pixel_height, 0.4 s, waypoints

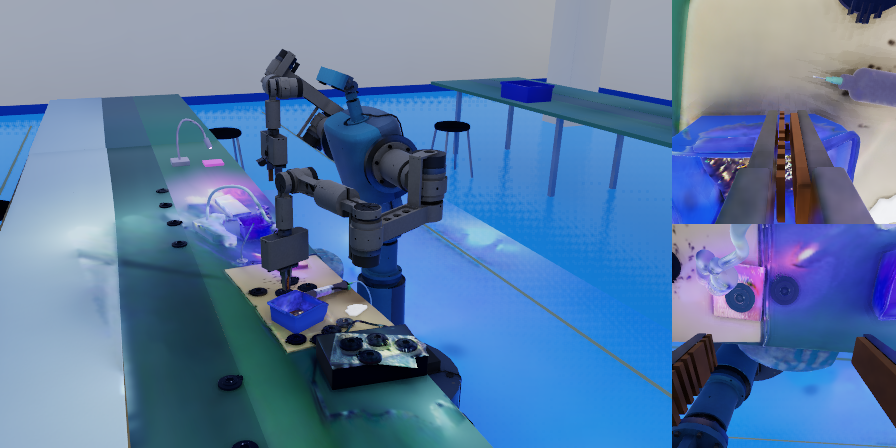R -197 561 1949, -1 100 -1, -42 1 91, 64. L -137 751 1567, 0 100 -1, 73 1 68, 2. Base. Head 0 66. Camera 827, 0 34 94, 100 0 0

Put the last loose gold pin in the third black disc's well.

R275180265500500500499 L284284042501517500499 B500500500 E500500
